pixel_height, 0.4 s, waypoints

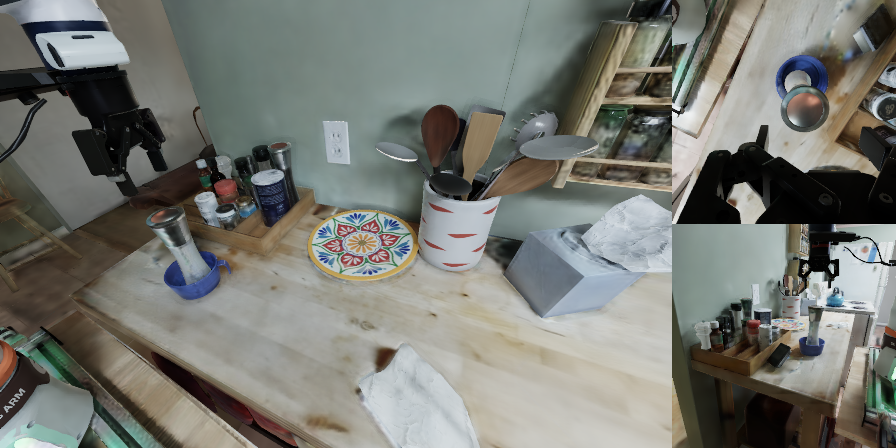R -337 188 414, -1 100 -3, -2 3 100, 88. Camera 448, -5 59 81, 100 8 0

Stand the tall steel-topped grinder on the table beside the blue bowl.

R170226170503508499500
